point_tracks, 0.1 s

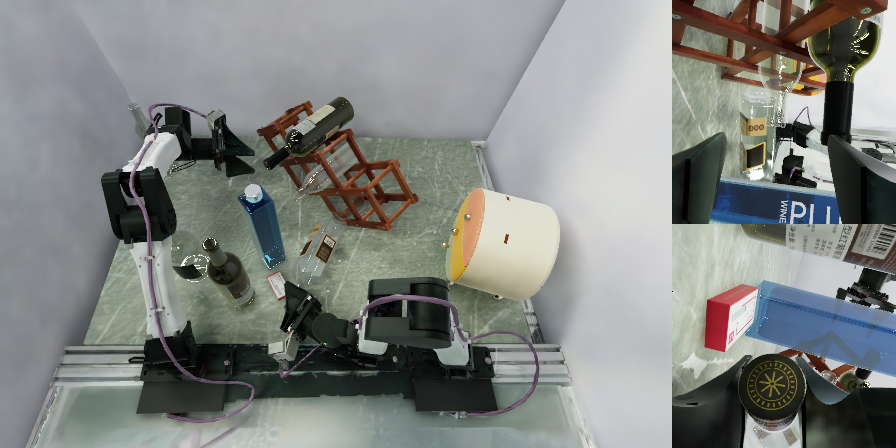R -115 167 827, -81 -36 47, -23 -54 -81, 27. L -231 -172 890, 96 -7 28, 22 -44 -87, 74. Camera 854, 4 -52 -85
0: (328.2, 314.7, 0.771)
1: (292.8, 294.8, 0.846)
2: (286.3, 287.6, 0.808)
10: (201.4, 160.4, 0.856)
11: (249.4, 148.4, 0.849)
12: (249.6, 169.8, 0.930)

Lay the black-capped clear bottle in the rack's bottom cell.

0: (324.2, 311.5, 0.769)
1: (286.9, 288.1, 0.830)
2: (284.5, 284.9, 0.813)
10: (201.4, 160.4, 0.856)
11: (249.5, 148.4, 0.849)
12: (249.6, 169.9, 0.931)
